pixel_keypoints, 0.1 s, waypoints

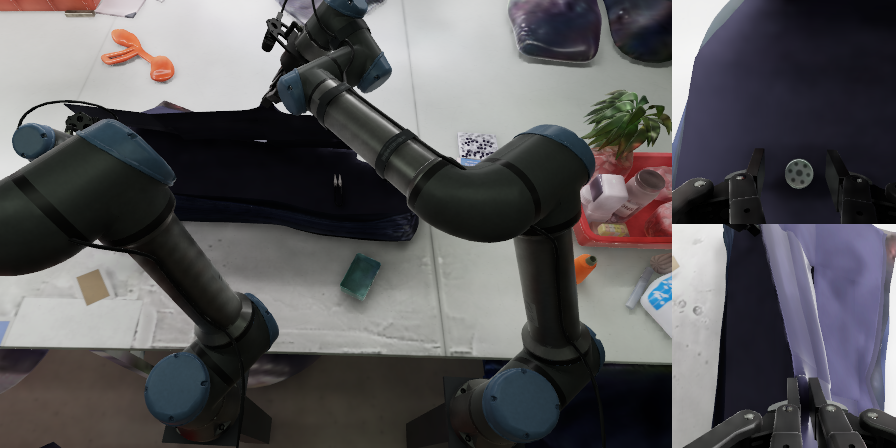R -164 -296 981, -62 41 67, 12 -80 59, 9. L -594 -158 1119, 2 1 100, 100 5 -2, 44. Camera 1009, 1 -51 -86

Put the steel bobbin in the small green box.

R459266500431319503433312497 L258404504288415504281414504
